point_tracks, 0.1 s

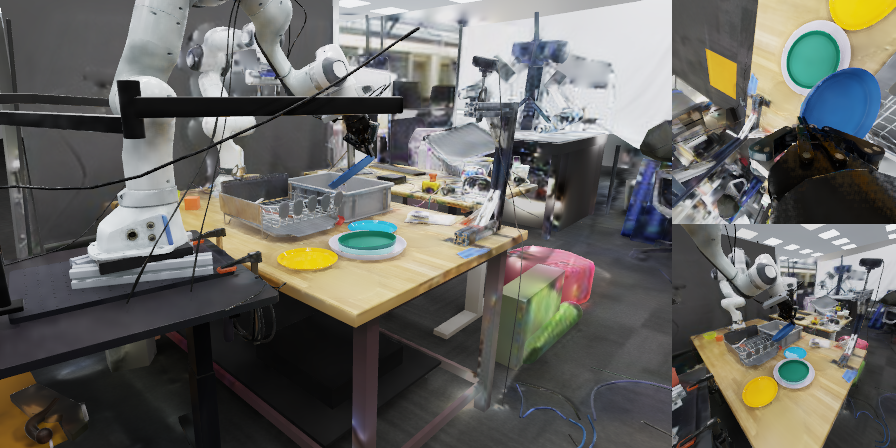R 109 -225 1434, 40 88 24, -83 24 50, 2. Camera 476, 0 -96 -28
0: (355.3, 118.0, 1.406)
1: (373.2, 152.2, 1.429)
2: (367.1, 154.5, 1.440)

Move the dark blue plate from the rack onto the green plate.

0: (360.0, 125.3, 1.386)
1: (374.6, 161.4, 1.412)
2: (369.0, 162.8, 1.423)
